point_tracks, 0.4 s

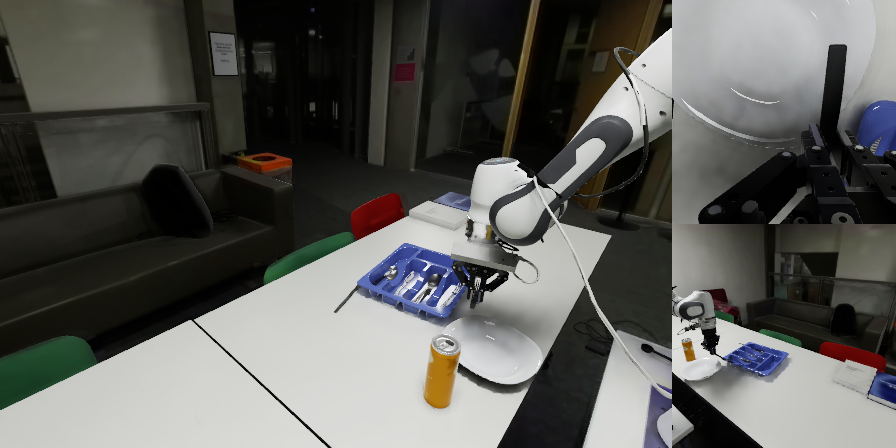R 343 180 882, 2 91 41, -89 -17 42, 12. Camera 634, 1 -92 -39
0: (482.7, 254.6, 0.832)
1: (482.2, 298.9, 0.875)
2: (468.5, 295.5, 0.889)

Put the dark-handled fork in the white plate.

0: (499.9, 264.2, 0.779)
1: (494.1, 309.0, 0.828)
2: (484.8, 306.9, 0.835)
